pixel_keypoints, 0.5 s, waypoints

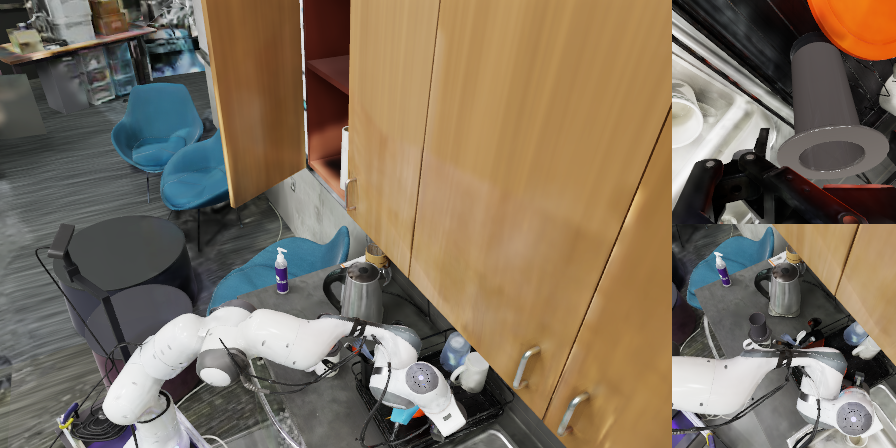R 300 518 1320, 33 54 77, 30 -83 46, 88. Camera 1341, 0 -82 -57

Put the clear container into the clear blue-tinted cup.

R608769506611821502619756506
